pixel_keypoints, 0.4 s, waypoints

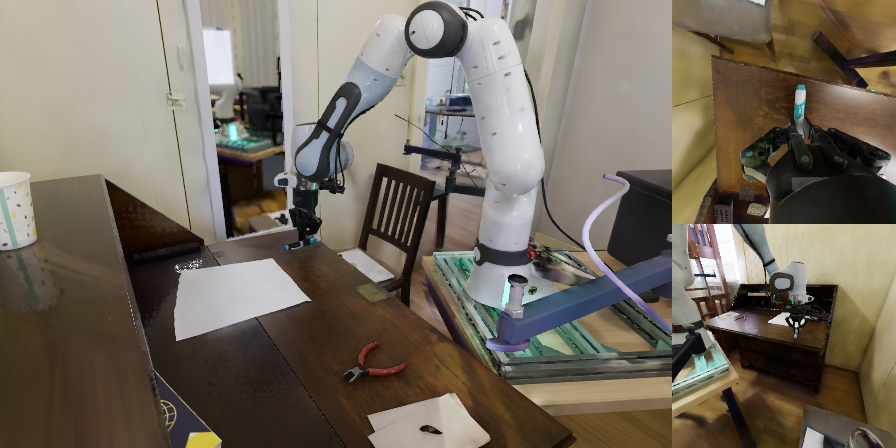R -96 49 1239, -5 93 37, 65 31 -69, 18. Camera 541, 0 -92 -38

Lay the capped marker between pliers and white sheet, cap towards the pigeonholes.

R485485352482547353486551361
